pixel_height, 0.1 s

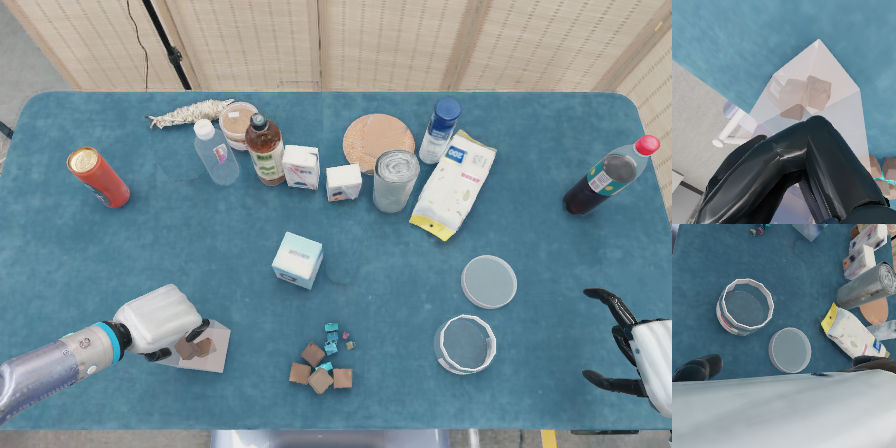R 344 618 81, -55 75 36, -6 -46 88, 102, tips -16 72 136, -21 160 137, -27 79 86, -39 82 70, -56 79 65. L -256 740 80, 0 92 -40, 76 26 60, 27, tips 8 97 111, 27 124 138, 30 80 88, 41 83 68, 58 79 64. Camera 846, 0 93 36, 100 0 0

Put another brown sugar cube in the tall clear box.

R591335227500500500501i500500500 L179345105500500500506t500500500i500500500
